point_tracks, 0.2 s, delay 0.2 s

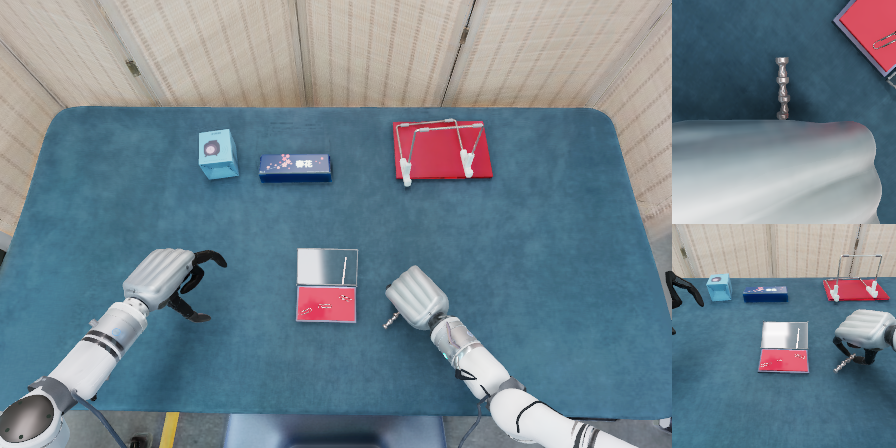R 144 164 841, -7 45 89, -66 -69 30, 9, tips -12 99 105, -33 115 132, -34 87 88, -48 86 75, -63 84 62. L -215 117 730, 69 41 59, 21 -90 38, 86, tips 12 82 130, 28 157 138, 35 91 91, 42 91 65, 60 93 55. Camera 867, -1 -38 -92
0: (422.7, 286.1, 0.734)
1: (412.4, 310.6, 0.837)
2: (402.2, 299.7, 0.845)
3: (-0.012, 0.099, 0.105)
4: (-0.033, 0.115, 0.132)
5: (-0.034, 0.087, 0.088)
6: (-0.048, 0.086, 0.075)
7: (-0.063, 0.084, 0.062)
10: (147.7, 267.3, 0.659)
11: (222.9, 262.7, 0.750)
12: (203.7, 320.7, 0.710)
13: (0.012, 0.082, 0.130)
14: (0.028, 0.157, 0.138)
15: (0.035, 0.091, 0.091)
16: (0.042, 0.091, 0.065)
17: (0.060, 0.093, 0.055)

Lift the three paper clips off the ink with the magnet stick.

0: (398.4, 281.6, 0.730)
1: (391.4, 304.6, 0.834)
2: (383.2, 298.5, 0.839)
10: (147.7, 267.4, 0.659)
11: (223.5, 261.2, 0.751)
12: (203.2, 322.6, 0.709)
